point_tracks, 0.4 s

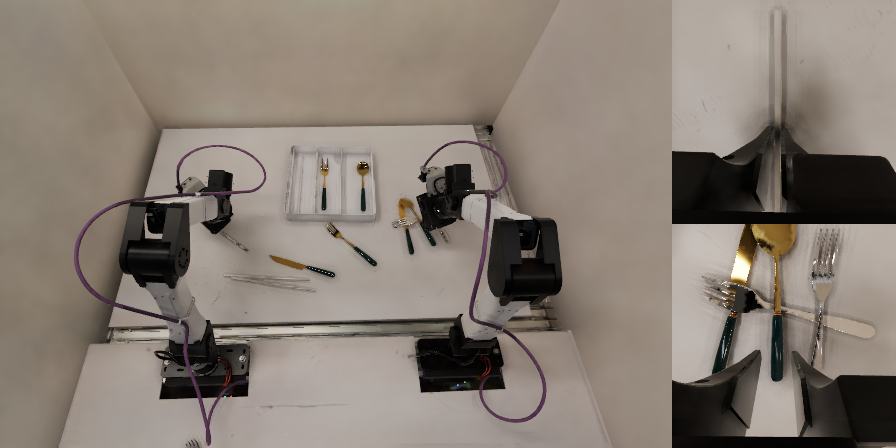R 267 -6 1057, -23 4 97, 91 -34 22, 30. L -359 5 1087, -50 9 86, 58 -70 41, 5. Camera 954, 1 -52 -86
0: (451.5, 220.0, 0.940)
1: (421.8, 225.0, 1.051)
2: (436.7, 219.1, 1.062)
10: (223.9, 221.7, 0.983)
11: (217.3, 222.7, 1.092)
12: (211.1, 228.7, 1.082)

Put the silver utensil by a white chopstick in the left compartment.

0: (451.7, 218.9, 0.938)
1: (422.0, 223.8, 1.050)
2: (436.7, 218.0, 1.061)
10: (217.7, 208.0, 0.927)
11: (211.0, 211.3, 1.035)
12: (205.7, 216.1, 1.026)
